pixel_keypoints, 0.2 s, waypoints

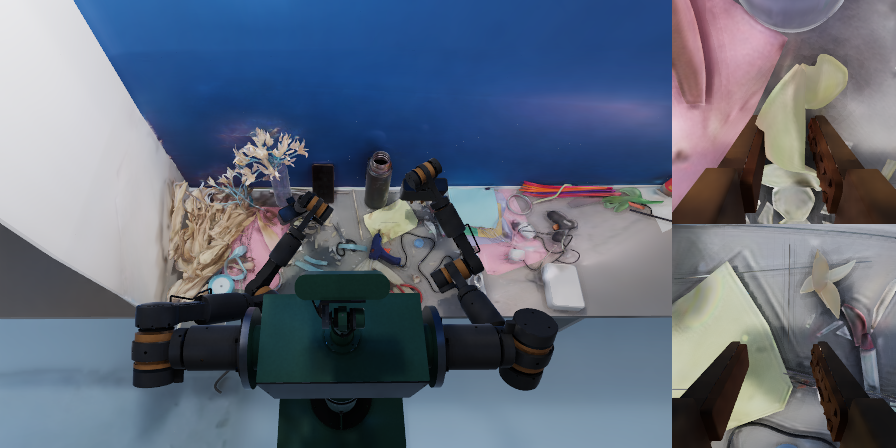R 289 -82 1417, 1 30 95, 100 0 -1, 29. L -150 -33 1446, -22 15 96, 85 -46 26, 18. Camera 1266, -1 -49 -87

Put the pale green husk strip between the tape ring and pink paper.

R587446500574466500585466500 L463477490462484490457488493
